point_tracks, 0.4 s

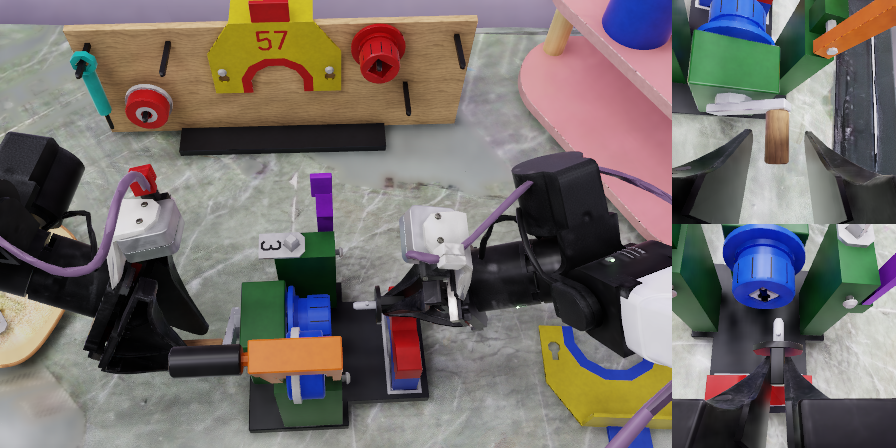R 57 79 641, -92 18 36, -4 -93 37, 10. L -133 108 594, 89 34 31, 4 63 -78, 44. Camera 706, -1 -51 -86
0: (515.9, 285.6, 0.598)
1: (394.6, 317.6, 0.636)
2: (392.5, 288.5, 0.647)
10: (59.7, 301.6, 0.557)
11: (187.5, 368.0, 0.570)
12: (197.0, 314.9, 0.619)

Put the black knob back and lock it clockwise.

0: (502.7, 296.2, 0.602)
1: (382.7, 325.3, 0.639)
2: (381.3, 305.9, 0.648)
10: (59.7, 301.6, 0.557)
11: (187.5, 368.3, 0.570)
12: (197.0, 314.8, 0.619)
